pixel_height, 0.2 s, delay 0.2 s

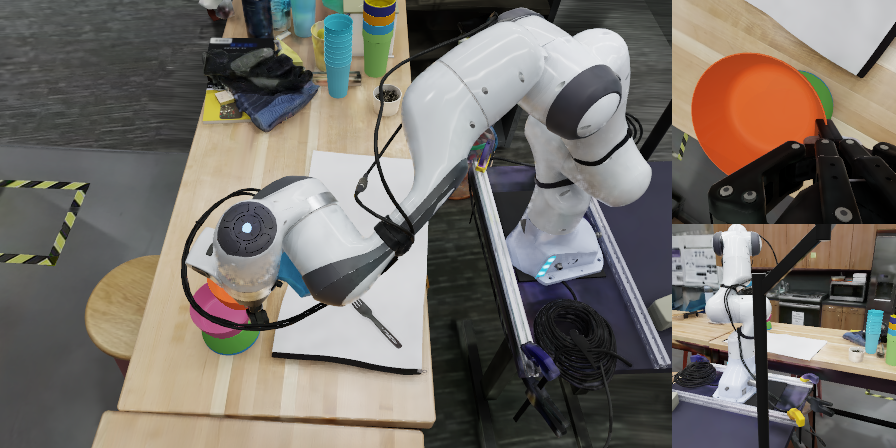R -149 828 461, -13 96 25, 36 28 -89, 3. Camera 1012, 0 80 61, 100 0 0

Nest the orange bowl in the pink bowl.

R227314169500497496497
